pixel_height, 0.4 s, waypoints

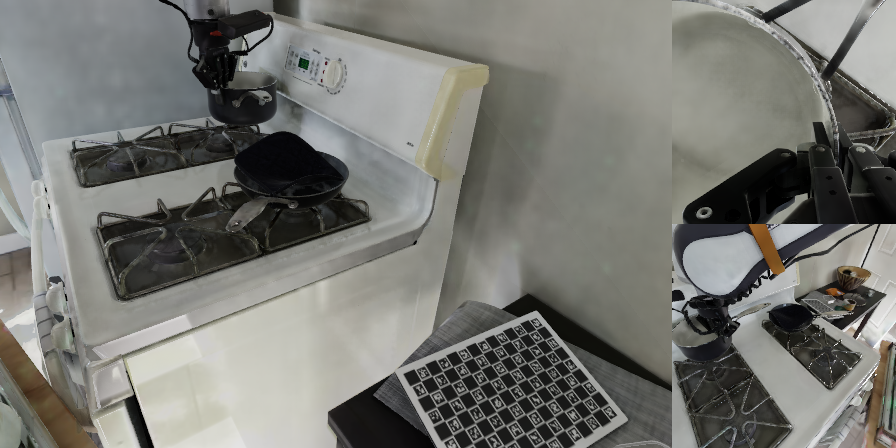R -250 281 973, 3 100 7, -39 7 -92, 8. Camera 447, 2 53 85, 100 -3 0

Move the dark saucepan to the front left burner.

R202099168500473500492
